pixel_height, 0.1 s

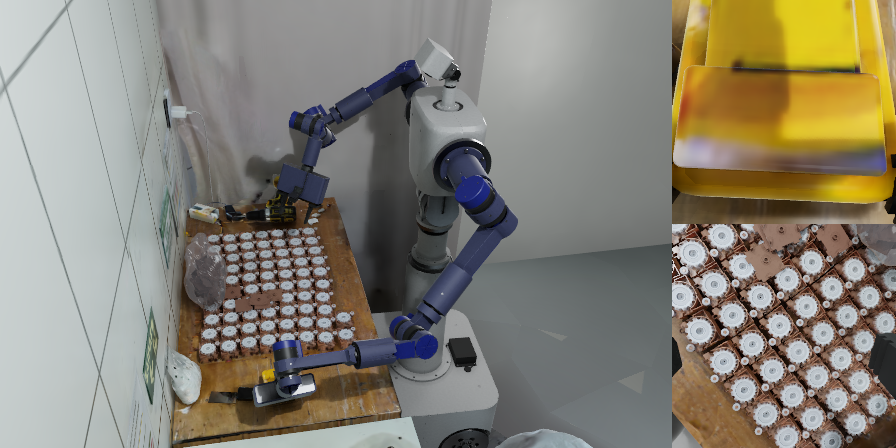R -133 1034 1561, -29 90 -32, -89 -13 44, 81. L -146 1263 1045, -16 82 55, 96 0 28, 62. Camera 1291, 0 56 83, 100 0 0

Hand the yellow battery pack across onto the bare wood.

R294215255501500499501 L281395026500500500459
